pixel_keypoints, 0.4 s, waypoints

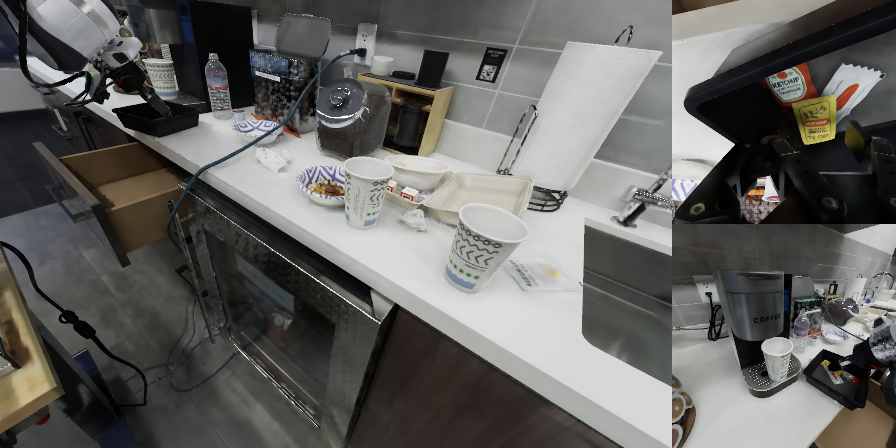R -497 -323 830, 36 48 80, -63 -51 59, 54. Camera 313, 9 -80 -59

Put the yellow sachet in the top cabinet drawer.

R304299522344356517337344522
